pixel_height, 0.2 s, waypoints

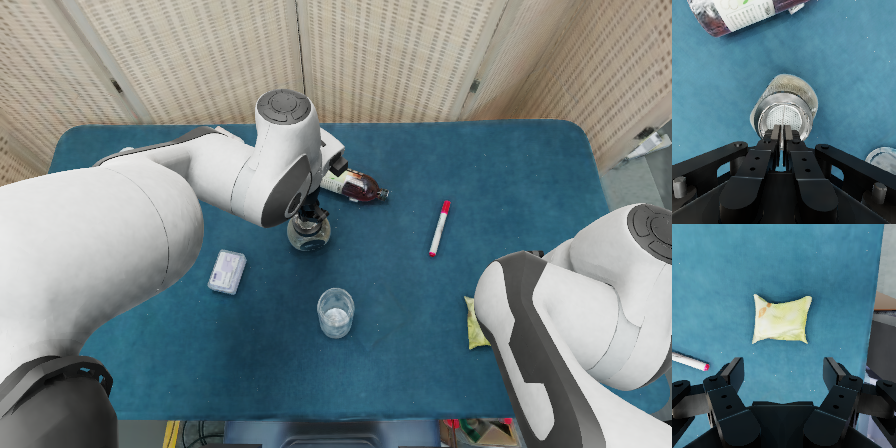R 308 677 139, 0 100 -1, 2 -1 -100, 70. L -64 739 341, 0 100 0, 73 0 -69, 3. Camera 879, 0 92 39, 100 0 0

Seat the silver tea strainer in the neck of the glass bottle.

R519306202501500500501 L304209171499501500497
